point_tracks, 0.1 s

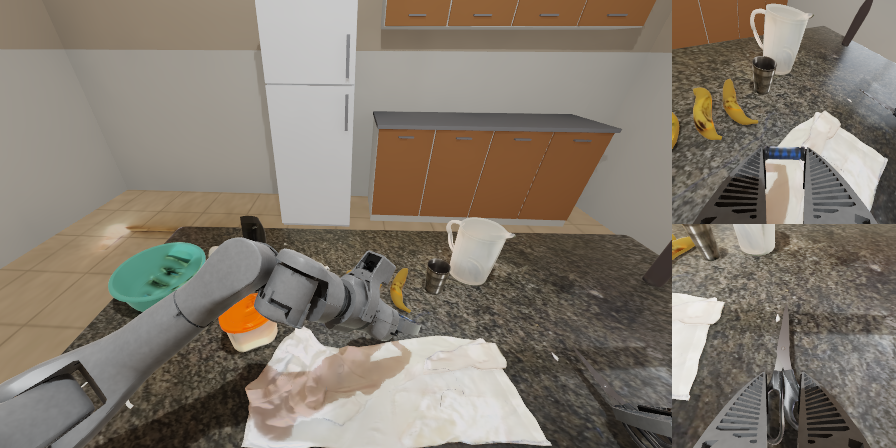R 545 345 493, -5 41 91, 100 -4 7, 43. L 144 210 583, 60 39 70, 68 21 -70, 53. Base. Camera 612, 0 -84 -54
0: (725.4, 433.1, 0.384)
1: (619.8, 415.0, 0.491)
2: (651.6, 412.0, 0.495)
10: (375.3, 312.4, 0.499)
11: (418.2, 329.8, 0.558)
12: (389.2, 314.2, 0.609)
base: (0.000, 0.000, 0.000)

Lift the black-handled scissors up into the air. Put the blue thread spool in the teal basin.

0: (725.4, 433.2, 0.384)
1: (630.7, 414.0, 0.492)
2: (640.8, 413.0, 0.494)
10: (349.3, 301.6, 0.504)
11: (392.7, 317.3, 0.567)
12: (369.2, 306.2, 0.610)
base: (0.000, 0.000, 0.001)
